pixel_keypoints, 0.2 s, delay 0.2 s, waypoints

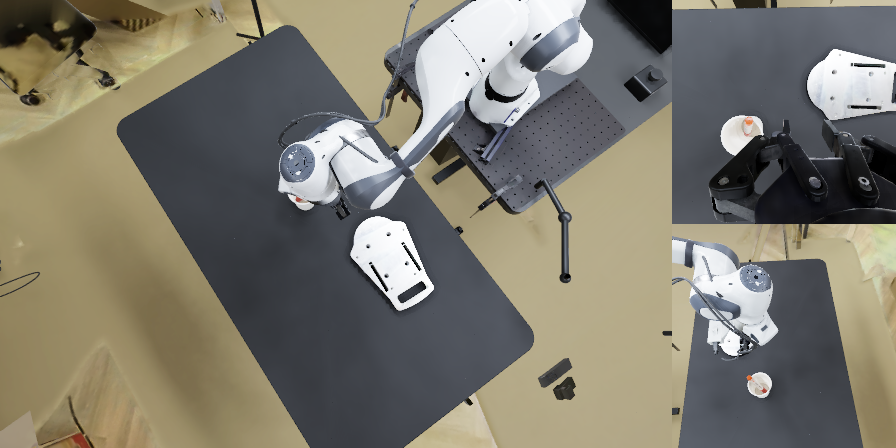R 3 -60 1098, 20 13 97, 54 81 -22, 44. Camera 1284, 0 -25 -97

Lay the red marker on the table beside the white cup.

R449413554472418540474449541
